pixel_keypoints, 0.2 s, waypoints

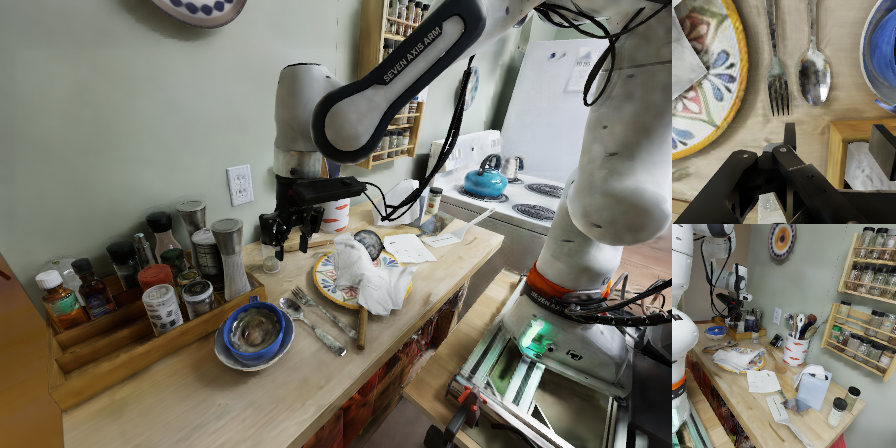R -94 59 570, -12 91 40, -72 20 -66, 57. Camera 473, 4 -88 -46

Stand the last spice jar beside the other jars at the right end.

R453434615467501609436513610
